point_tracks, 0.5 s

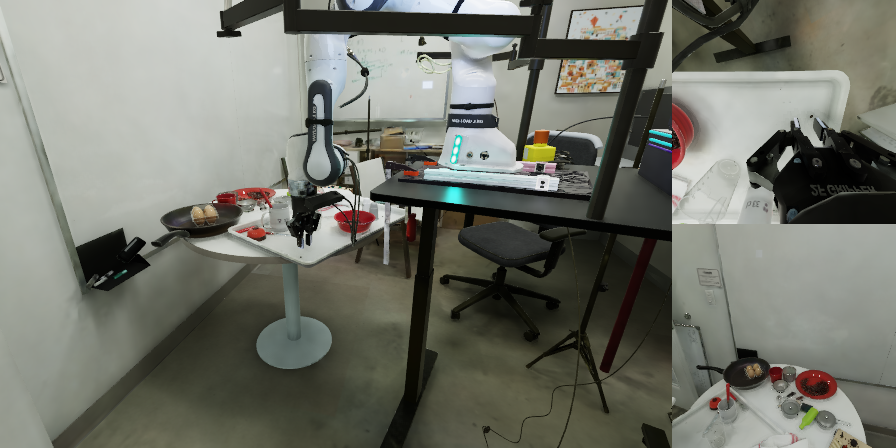R -102 61 1050, 0 94 35, -65 26 -71, 27. Camera 473, -1 -94 -35
0: (303.4, 207.5, 1.008)
1: (309.7, 240.8, 1.067)
2: (299.2, 245.2, 1.033)

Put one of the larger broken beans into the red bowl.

0: (297.7, 208.5, 1.005)
1: (304.9, 241.8, 1.063)
2: (294.2, 246.5, 1.030)
